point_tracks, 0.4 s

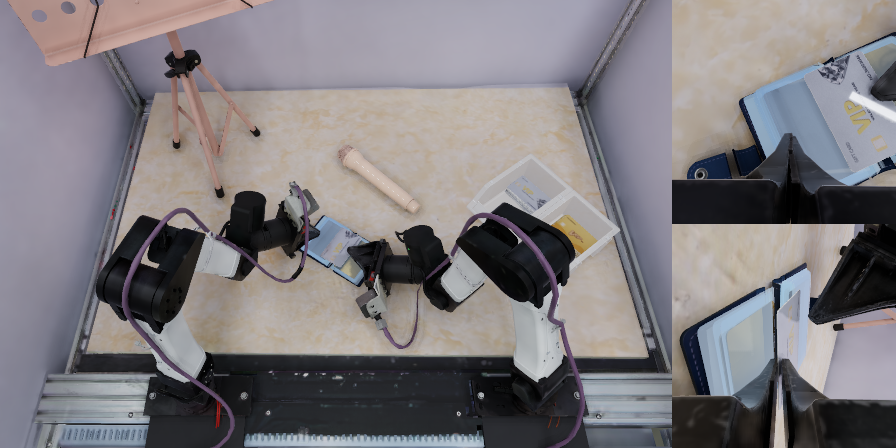R 36 65 1040, -90 1 44, -35 -64 -69, 5. L -46 17 1056, 79 -22 57, 52 74 -44, 0. Camera 962, -3 -48 -87
0: (406.5, 255.2, 0.987)
1: (354.7, 257.6, 1.048)
2: (350.9, 250.7, 1.031)
10: (266.8, 245.0, 0.987)
11: (317.1, 235.1, 1.051)
12: (312.5, 228.3, 1.060)

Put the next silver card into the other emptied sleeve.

0: (398.2, 251.3, 0.993)
1: (347.1, 253.9, 1.054)
2: (343.3, 247.3, 1.038)
10: (266.0, 245.3, 0.988)
11: (316.0, 235.7, 1.054)
12: (311.4, 229.0, 1.063)
